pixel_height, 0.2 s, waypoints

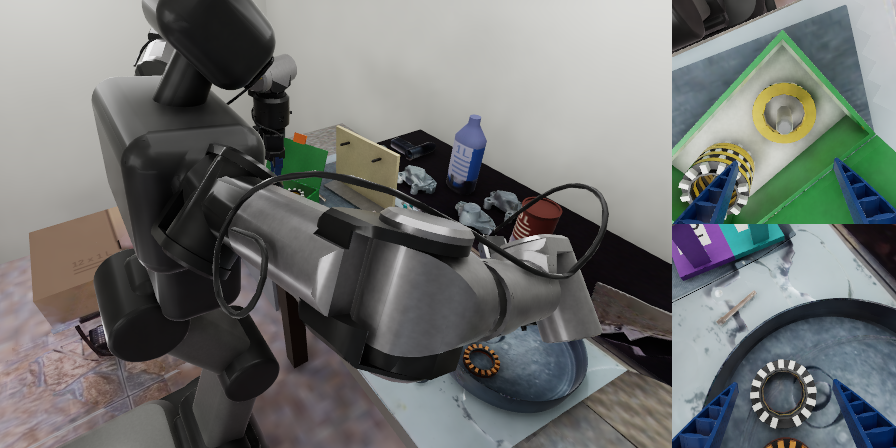R 262 595 499, -3 81 58, 100 0 4, 75. L -169 580 961, -9 100 -2, -24 0 97, 73. Camera 659, 0 62 79, 100 0 0

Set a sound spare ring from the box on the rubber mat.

R476309064500500500501 L274176078500500500499
